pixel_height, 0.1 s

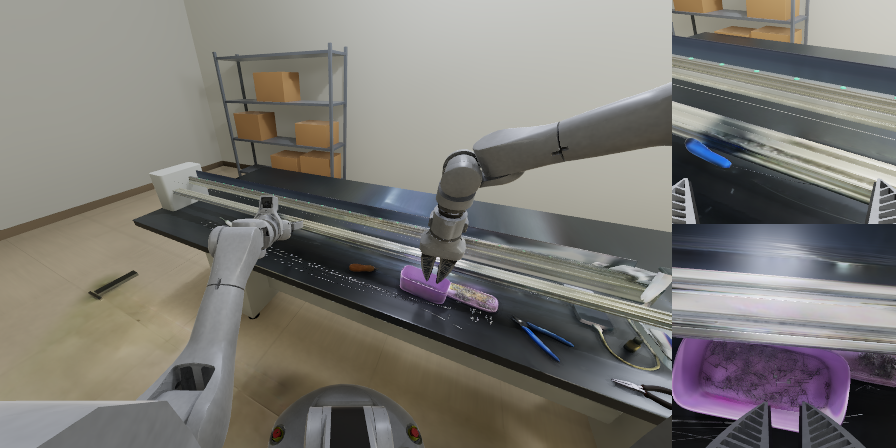R 273 488 534, 8 98 17, 92 0 -38, 19. L -189 434 754, 1 42 91, 100 0 -1, 119. Base. Camera 574, 0 50 87, 100 1 0

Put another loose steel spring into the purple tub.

R433275106501500500501 L284224139 B500500500
